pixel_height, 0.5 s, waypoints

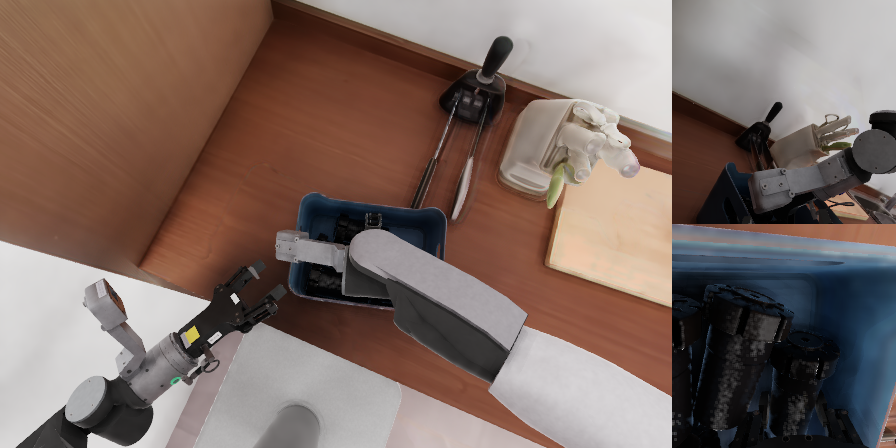R 66 738 176, 10 92 39, 10 -40 91, 43. L -98 612 80, 76 2 65, 53 -61 -60, 66. Camera 770, 0 97 26, 100 0 0

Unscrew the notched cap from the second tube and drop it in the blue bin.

R375231072500496504457 L295277159508507505500
